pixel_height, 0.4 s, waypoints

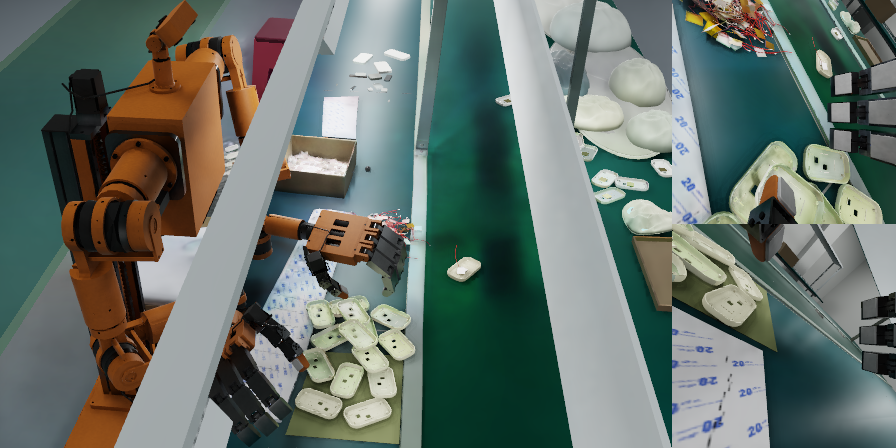R -96 1171 1143, 78 61 -10, 38 -35 86, 114, tips -129 -30 147, -226 -162 111, -204 -195 108, -177 -221 95. L 53 1209 1499, 5 97 22, 91 -14 40, 76, tips -131 53 135, -169 138 127, -144 166 126, -118 191 114. Camera 1271, 0 56 83, 100 0 0

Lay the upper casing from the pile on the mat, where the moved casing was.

R289382100500500500500t500500500i500500500m500500500r500500500 L345292059496493500499t500500500i500500500m500500500r499500500
